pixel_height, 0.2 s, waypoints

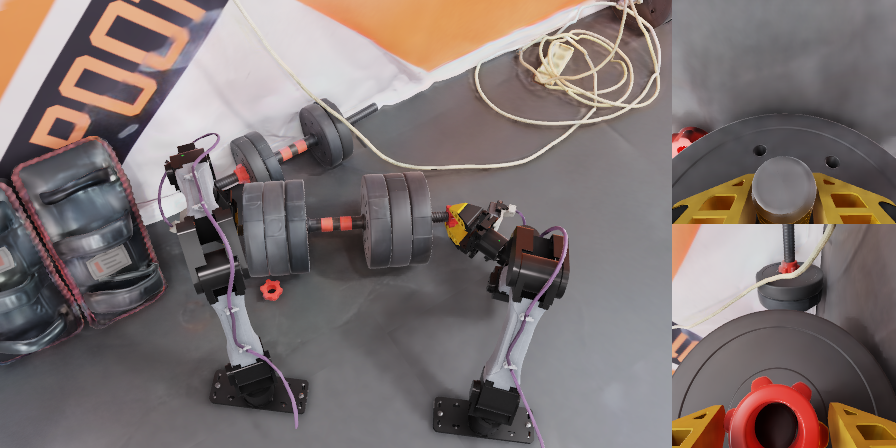R 262 1163 755, -74 -1 67, -2 100 -1, 50. L -234 1161 716, 26 96 1, -8 1 100, 25. Camera 1265, 0 84 53, 100 0 0

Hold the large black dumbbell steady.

R455215107504502498458 L233232103499499501475
